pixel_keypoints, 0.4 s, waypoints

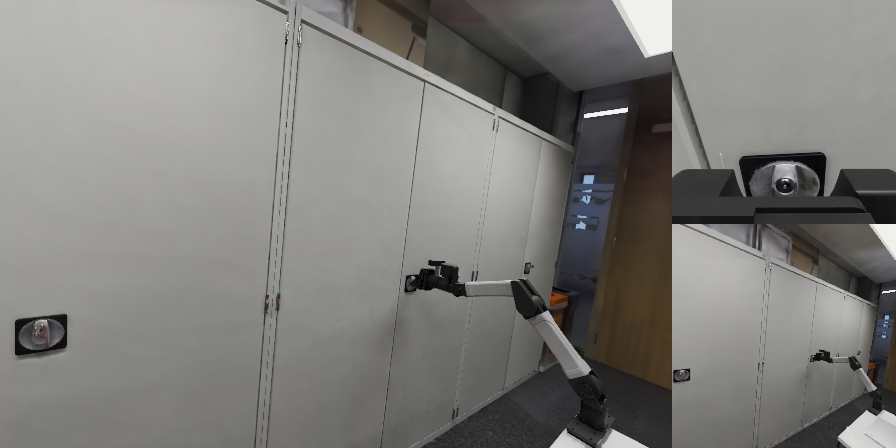R 386 298 1396, -56 -9 82, 82 9 57, 28. Camera 619, 10 -99 -8

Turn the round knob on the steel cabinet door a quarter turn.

R604601481577591477588590488
